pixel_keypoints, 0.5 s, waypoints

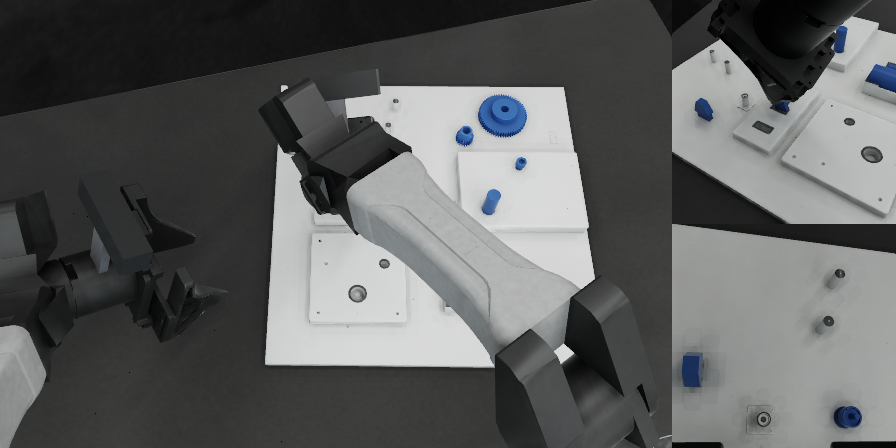R 31 -36 820, 16 -22 96, 98 -9 -18, 10. L -144 48 726, 78 -25 57, 53 76 -38, 73. Camera 763, -1 -44 -90

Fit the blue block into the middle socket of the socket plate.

R511492505516457502532456504 L255621500386620500346517500
